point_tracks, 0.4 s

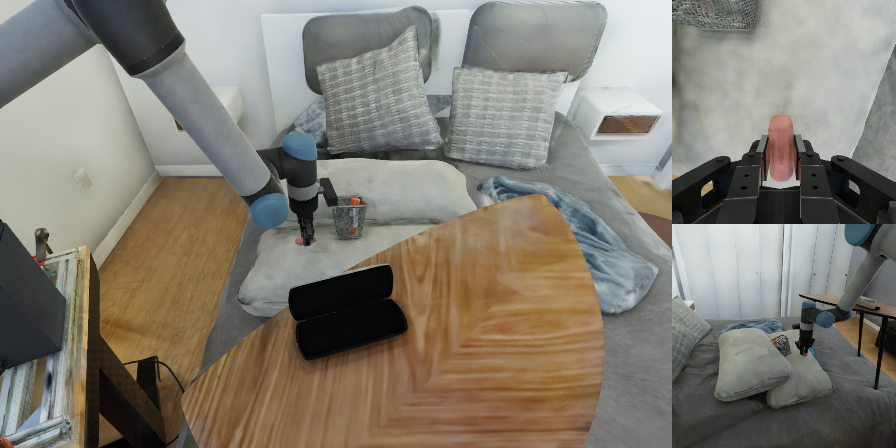R -83 36 1033, 0 75 66, 26 64 -72, 19. Camera 455, 0 -75 -66
0: (303.8, 202.8, 0.953)
1: (304.6, 232.4, 1.047)
2: (307.5, 241.8, 1.018)

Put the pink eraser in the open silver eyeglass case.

0: (324.8, 196.8, 0.870)
1: (325.8, 231.5, 0.957)
2: (323.7, 236.7, 0.943)
